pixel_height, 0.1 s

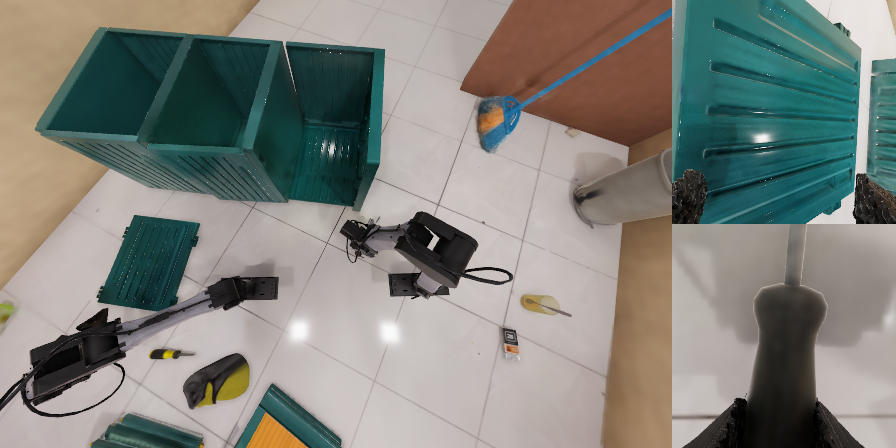R 108 830 135, 3 100 9, 88 1 -47, 31. L -829 765 -133, -35 56 75, 5 -79 61, 69. Camera 892, -1 96 27, 100 1 0

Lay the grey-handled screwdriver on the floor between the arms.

R363247071499500499469 L110317127500500500501
